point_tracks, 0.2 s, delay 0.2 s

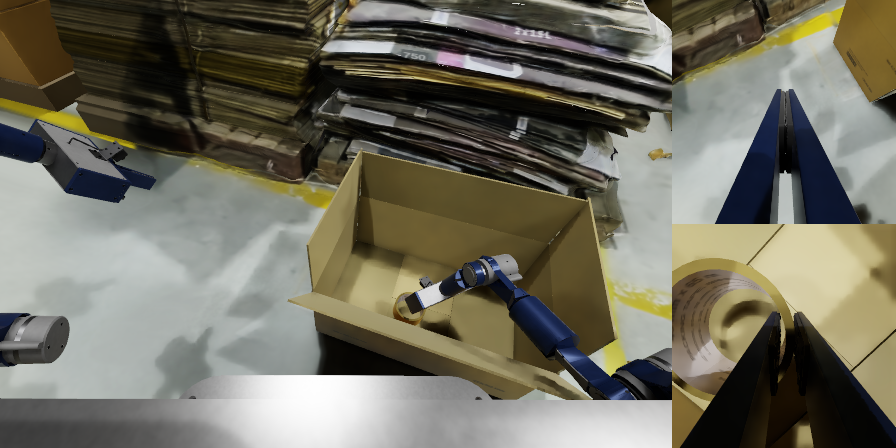R 248 229 933, -11 41 90, 92 -30 25, 9. L -390 -87 657, 31 13 94, 73 59 -33, 0. Base. Camera 924, 0 -66 -75
0: (437.6, 293.7, 0.824)
1: (417.0, 304.4, 0.929)
2: (425.4, 300.8, 0.936)
10: (84.6, 164.0, 0.544)
11: (148.8, 184.6, 0.654)
12: (143.5, 179.2, 0.660)
base: (0.000, 0.000, 0.000)

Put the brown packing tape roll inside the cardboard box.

0: (434.5, 299.2, 0.847)
1: (411.5, 310.3, 0.949)
2: (425.8, 304.1, 0.961)
10: (84.6, 164.1, 0.544)
11: (148.8, 184.6, 0.654)
12: (143.5, 179.2, 0.660)
base: (0.000, 0.000, -0.002)
